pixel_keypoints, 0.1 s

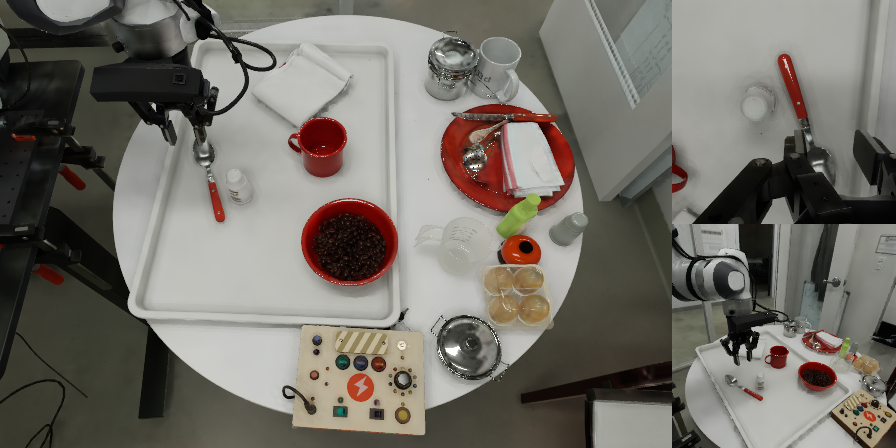R -243 -141 724, -2 60 80, -100 -1 -2, 37. Camera 741, -1 -45 -89

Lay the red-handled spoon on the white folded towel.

R337301545378387541341394536
